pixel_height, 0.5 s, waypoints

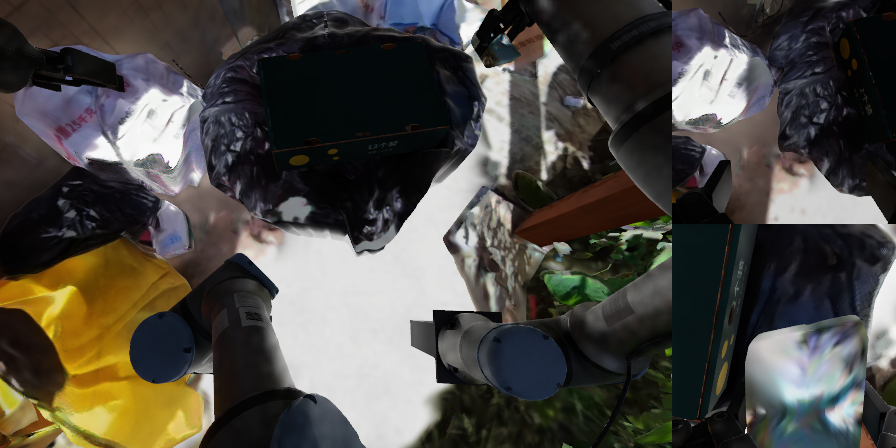R 345 558 573, -9 100 0, 90 8 43, 72. L -358 358 312, 2 89 45, 100 -1 -3, 88. Camera 1202, -2 96 27, 100 2 0

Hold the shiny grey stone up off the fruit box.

R502048641499500500460 L107080828495498495500
